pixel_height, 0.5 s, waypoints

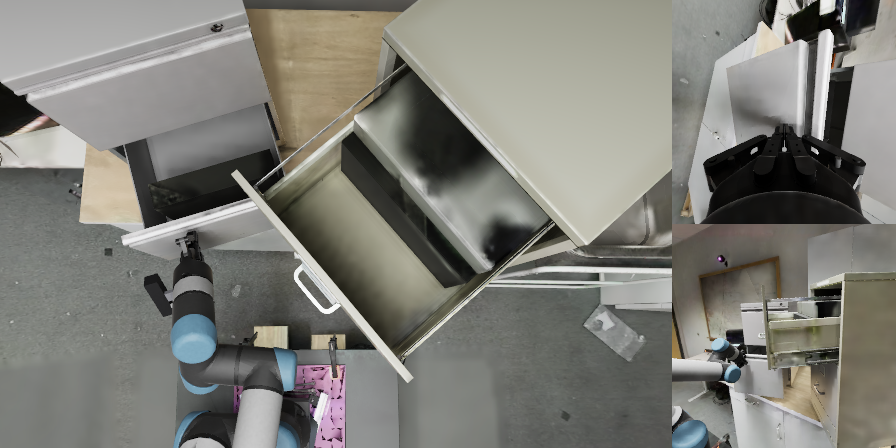R -310 1114 157, -22 66 72, -19 -75 63, 1. Camera 1414, 0 99 17, 100 0 0

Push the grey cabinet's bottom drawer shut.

R181195301501500501499
